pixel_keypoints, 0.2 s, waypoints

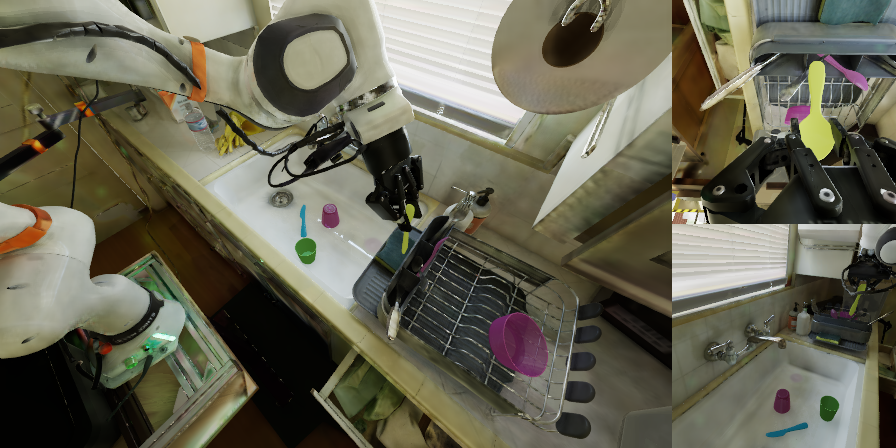R 129 -9 429, 42 78 46, 62 -62 48, 35. Camera 837, 0 -59 -81

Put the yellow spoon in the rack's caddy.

R560403486578501510584491472
